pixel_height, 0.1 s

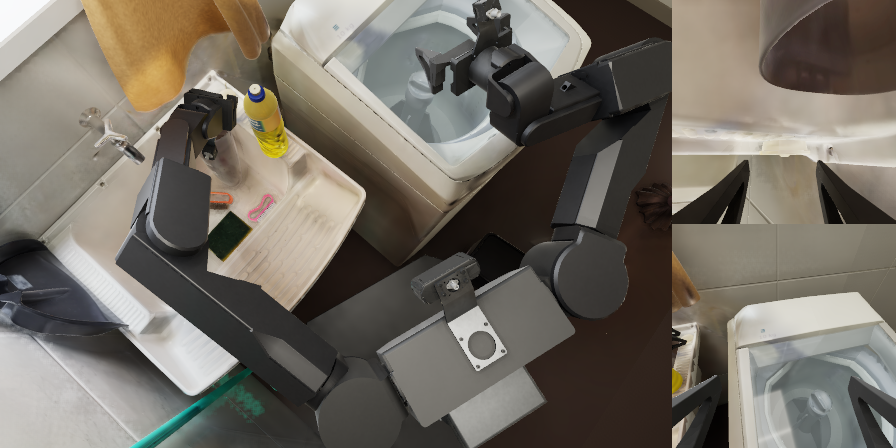R 180 591 466, -48 37 80, 85 -4 53, 99. L -253 849 510, 14 66 74, -98 0 19, 51. Base. Camera 1127, 0 97 25, 100 0 0

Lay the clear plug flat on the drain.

R446039536 L224097279501499498499
